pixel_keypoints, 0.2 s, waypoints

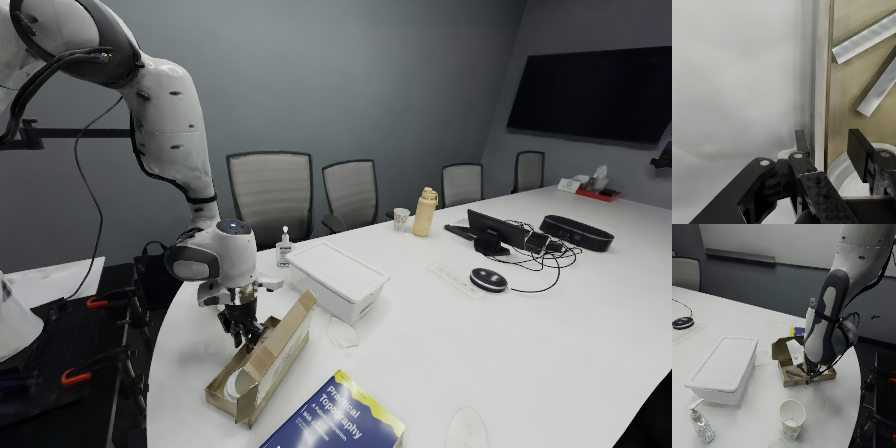R -240 318 708, -7 91 41, 92 22 -33, 35. Camera 648, 6 -90 -42

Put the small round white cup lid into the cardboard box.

R408636509404683509419692513
